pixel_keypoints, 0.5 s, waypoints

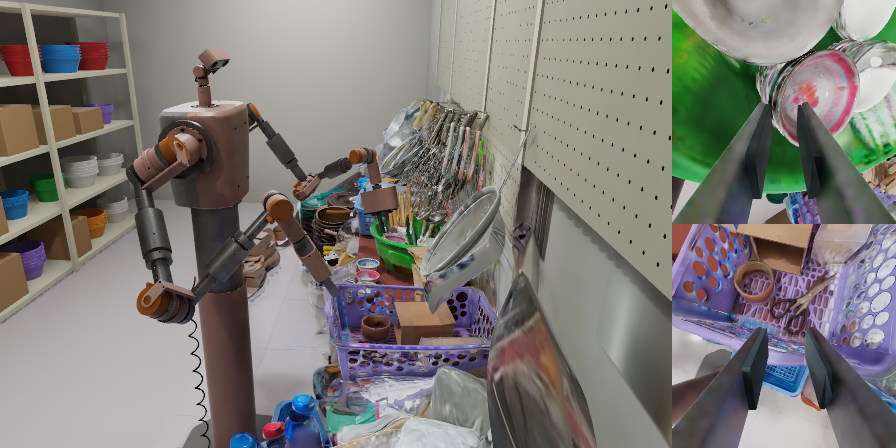R -9 170 1300, 48 77 43, 28 32 -90, 26. L 189 22 1890, 20 98 6, 80 -13 -58, 16. Camera 819, 0 -94 -34

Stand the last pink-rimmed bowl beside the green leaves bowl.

R474546500494590503499604497 L544468501552513502547514499
